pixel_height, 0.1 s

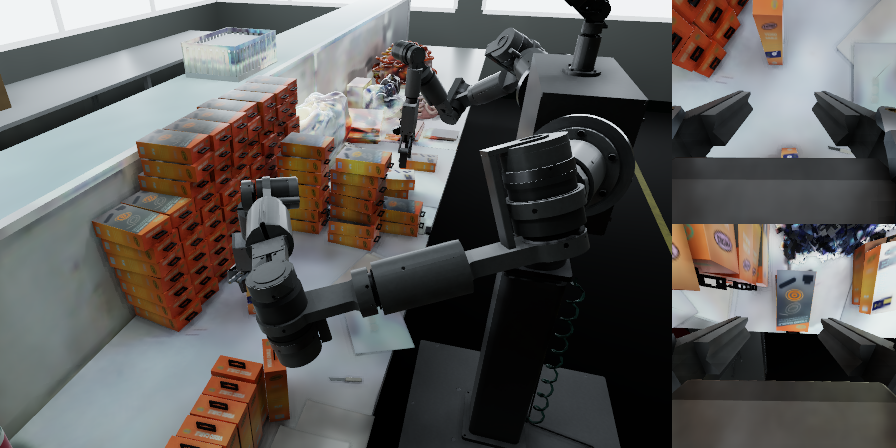R 232 670 1522, -3 100 -1, 29 1 96, 74. L -180 736 936, -5 92 40, 99 -1 15, 67. Camera 942, 0 51 86, 100 0 0

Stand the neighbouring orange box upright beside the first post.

R405162272 L264304204489499499501
